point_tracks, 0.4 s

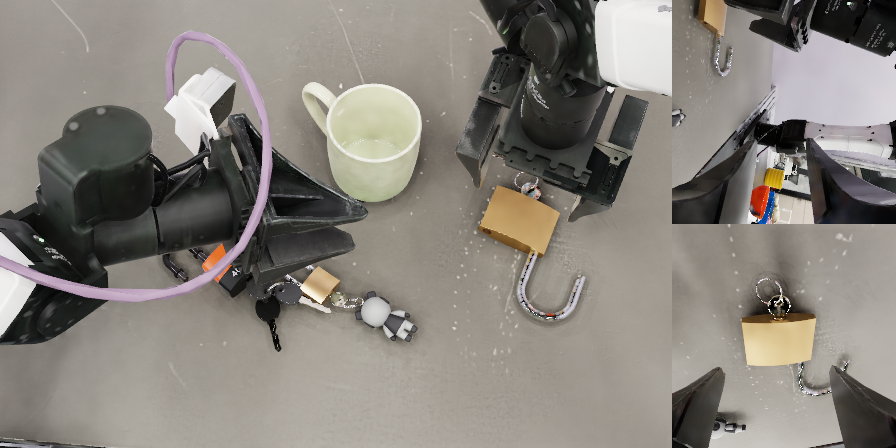R 177 -35 773, 13 27 96, 90 37 -22, 85. L 3 -4 658, 92 -20 35, 20 -54 -82, 41. Camera 728, -1 -48 -88
0: (544.5, 138.4, 0.658)
1: (476.3, 165.9, 0.784)
2: (586.3, 206.9, 0.761)
10: (189.4, 251.2, 0.617)
11: (348.6, 197.4, 0.634)
12: (332.7, 239.7, 0.683)

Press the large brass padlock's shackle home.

0: (541.0, 149.4, 0.673)
1: (473.1, 175.2, 0.799)
2: (581.4, 215.8, 0.776)
10: (189.3, 251.3, 0.617)
11: (348.4, 197.6, 0.634)
12: (332.7, 239.8, 0.683)
